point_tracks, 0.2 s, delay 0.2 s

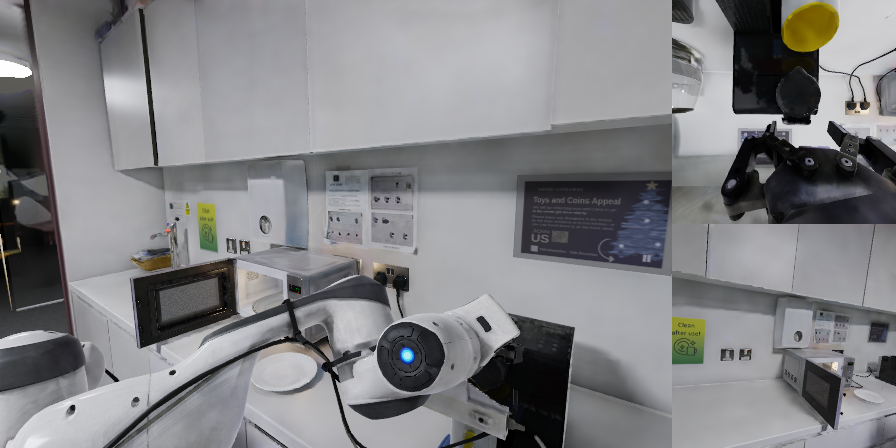R 272 215 613, 58 23 78, -79 -6 61, 87. Camera 560, -2 -99 -14
0: (464.0, 343.5, 0.520)
1: (514.4, 348.3, 0.580)
2: (453.3, 332.5, 0.646)

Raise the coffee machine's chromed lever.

0: (470.2, 344.2, 0.516)
1: (519.2, 349.2, 0.578)
2: (460.8, 333.3, 0.640)
